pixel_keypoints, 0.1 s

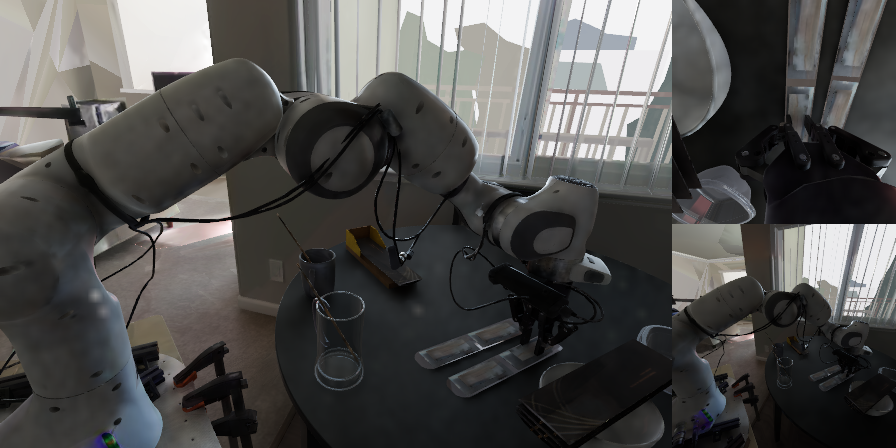R 397 242 787, 0 92 39, -46 -35 82, 29. Camera 562, 1 -92 -39

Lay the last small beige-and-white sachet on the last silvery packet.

R705605511701688518685672504
